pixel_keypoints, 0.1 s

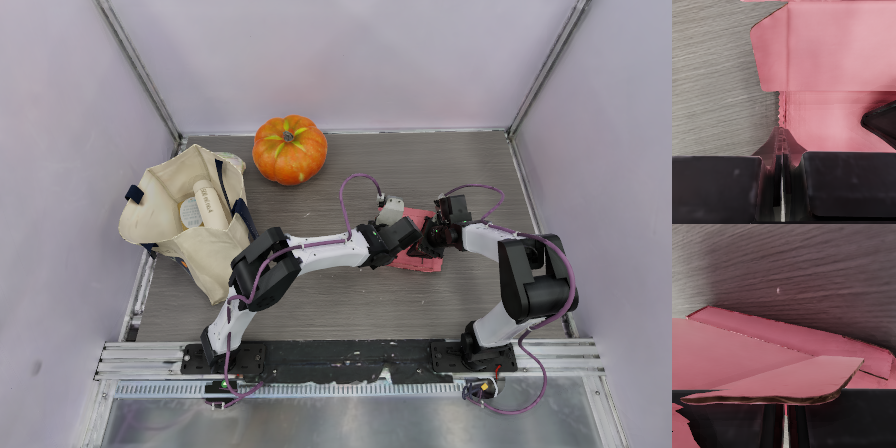R 215 76 1043, -39 11 91, 85 43 31, 0. L 123 54 1014, 13 -24 96, 98 16 -9, 0. Camera 962, -2 -50 -87

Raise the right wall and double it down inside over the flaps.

R604540503575544504580548503 L543551504548531503541529503
